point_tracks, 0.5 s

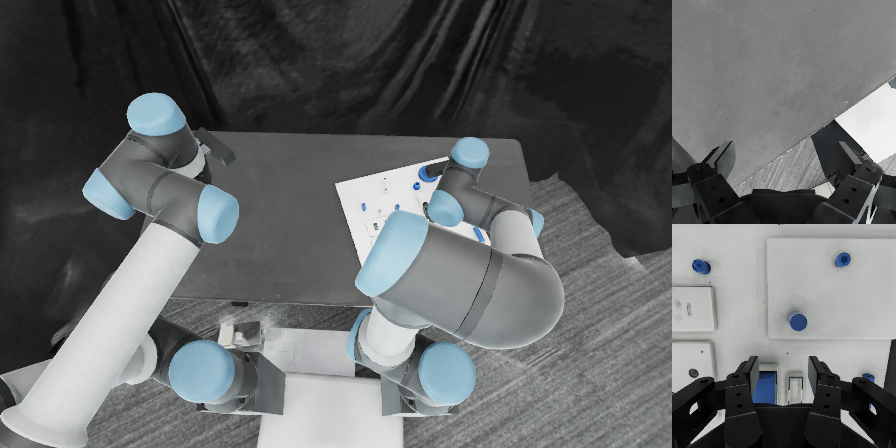R 297 -23 1092, 2 46 89, 96 -25 11, 44. L -276 -41 855, 1 45 89, 75 58 -30, 85. Camera 1046, -2 -46 -89
0: (451.9, 193.2, 0.986)
1: (430.6, 218.5, 1.089)
2: (452.0, 212.9, 1.096)
10: (192.0, 174.7, 0.747)
11: (226.7, 219.0, 0.839)
12: (195.5, 191.9, 0.870)

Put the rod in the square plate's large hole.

0: (451.4, 178.0, 1.000)
1: (430.6, 204.4, 1.103)
2: (451.4, 199.1, 1.109)
